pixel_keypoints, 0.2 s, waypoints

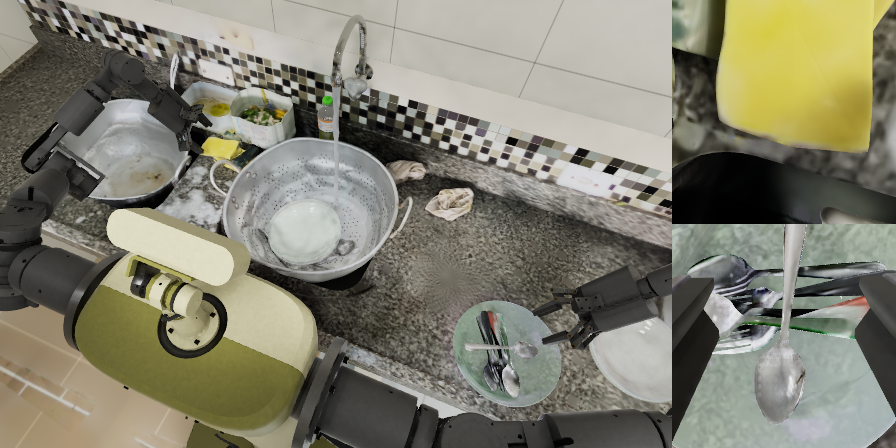R 431 211 918, -55 48 68, -10 -85 52, 48. L -391 -254 1333, 39 38 84, -17 92 -34, 78. Camera 1088, 0 -53 -85

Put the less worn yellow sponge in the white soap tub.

R761623502713679500701628504 L345343509367398509376356508
